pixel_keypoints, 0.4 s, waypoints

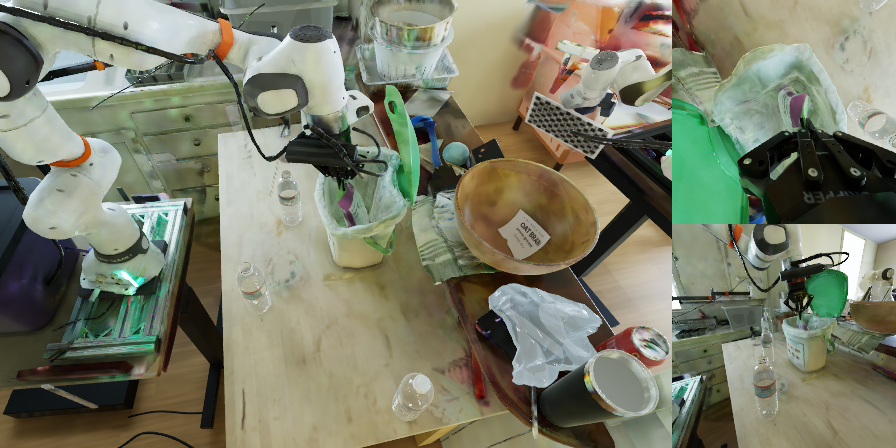R 16 -91 864, 17 64 75, -94 -13 32, 5. Camera 880, 0 -60 -80

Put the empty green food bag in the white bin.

R498379506511442506503440504
